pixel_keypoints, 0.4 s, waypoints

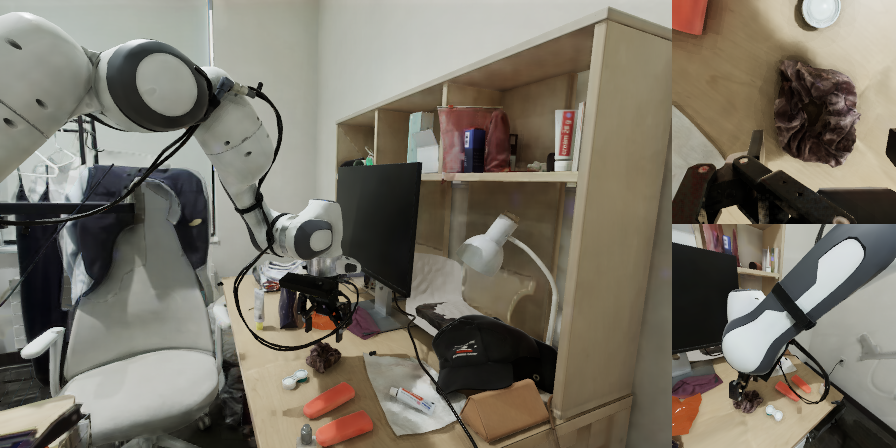R -32 285 832, -1 99 14, -85 -9 52, 88. Camera 461, 2 -99 -13

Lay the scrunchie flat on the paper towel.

R488600513506675513470660508
